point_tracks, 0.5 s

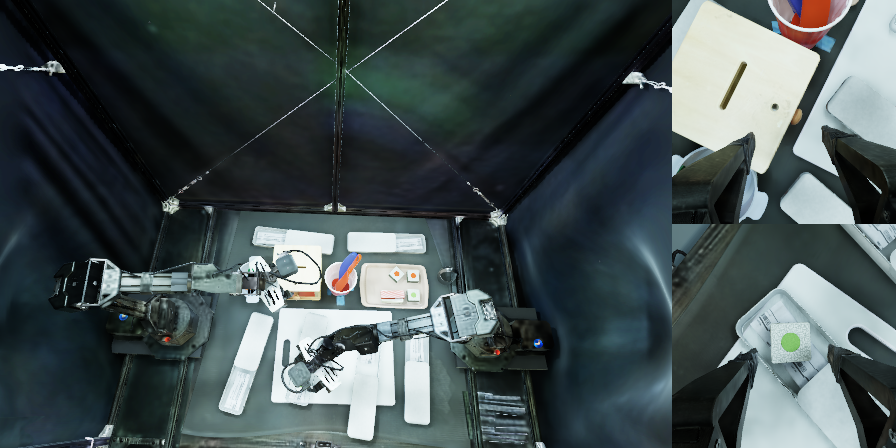R -90 437 1072, -50 68 54, -61 -72 34, 52. L -143 174 1086, 44 15 89, 48 80 -37, 52. Camera 1234, 2 -43 -90
0: (324.4, 358.6, 1.007)
1: (311.4, 390.6, 1.060)
2: (296.6, 368.7, 1.084)
10: (260.0, 284.7, 0.979)
11: (291.4, 295.9, 1.073)
12: (280.5, 274.4, 1.099)

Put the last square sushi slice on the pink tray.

0: (322.0, 360.6, 0.998)
1: (308.2, 393.5, 1.047)
2: (292.8, 371.2, 1.071)
10: (259.3, 286.3, 0.982)
11: (290.0, 297.7, 1.076)
12: (279.2, 276.0, 1.103)
